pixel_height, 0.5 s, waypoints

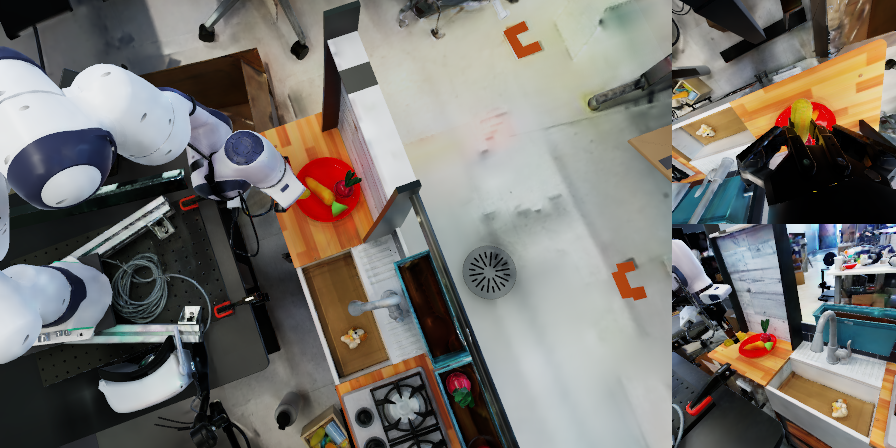R -116 1168 277, 17 98 0, 2 0 100, 30. Camera 1388, 0 99 17, 100 0 0

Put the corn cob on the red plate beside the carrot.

R301168208500500500470
